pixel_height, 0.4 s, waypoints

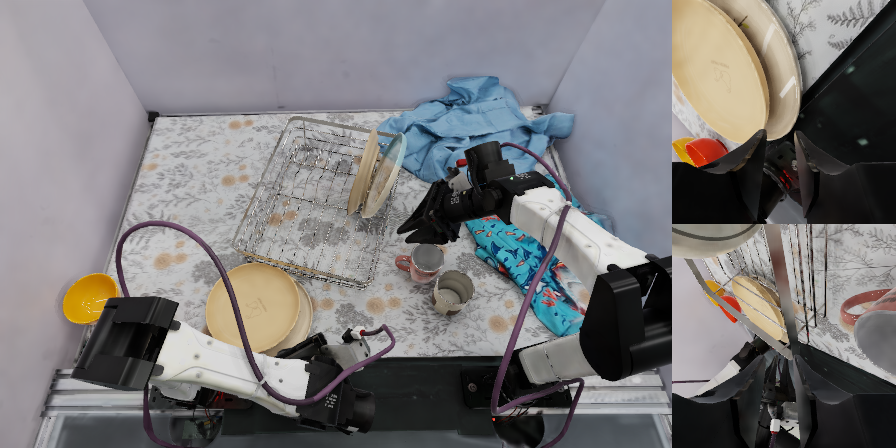R 125 690 396, -70 69 20, 61 72 -34, 24. L -107 775 172, -12 79 61, 44 59 -67, 25. Camera 849, -2 86 52, 100 2 0

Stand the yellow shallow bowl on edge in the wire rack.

R408231159501500500501 L279355082503500509501
